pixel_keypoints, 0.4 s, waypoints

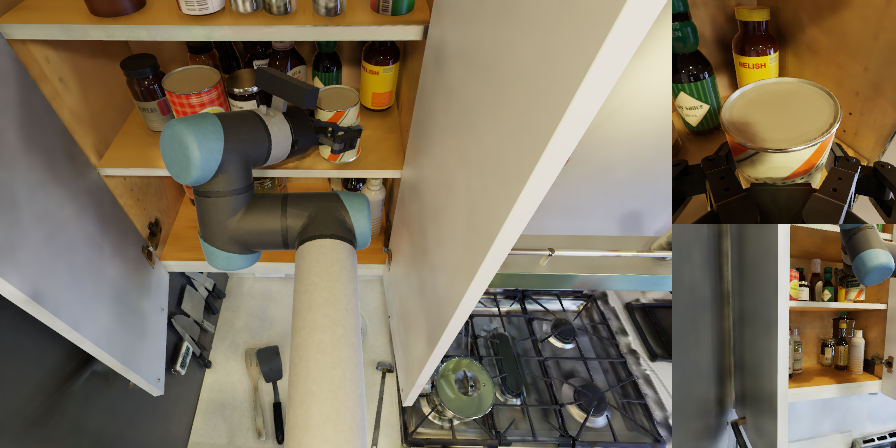R 3 -172 621, 59 -31 75, 78 48 -41, 69. Camera 1305, -1 -63 -78

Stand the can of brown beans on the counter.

R410490354470438342492465358
